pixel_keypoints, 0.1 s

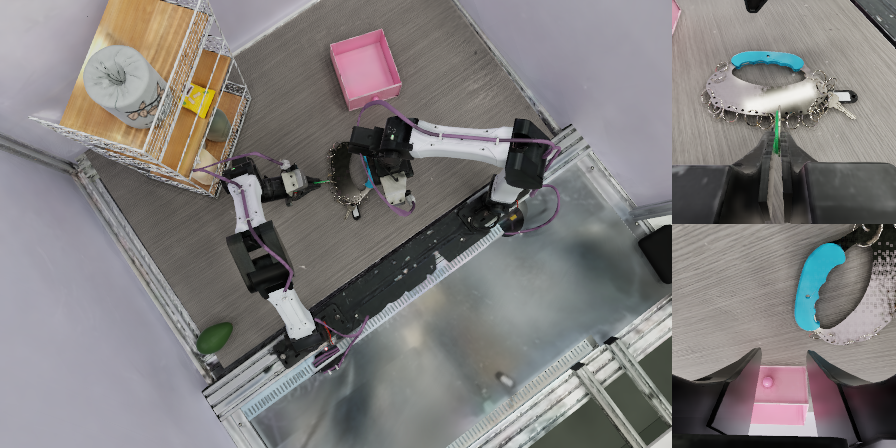R 119 -178 1116, 3 11 99, -96 26 0, 46. L -53 -106 1132, 94 -22 27, 26 96 -12, 3. Camera 1181, 0 -11 -99

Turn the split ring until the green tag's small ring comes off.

R549375500558391500531402499 L435453500481444501479435500
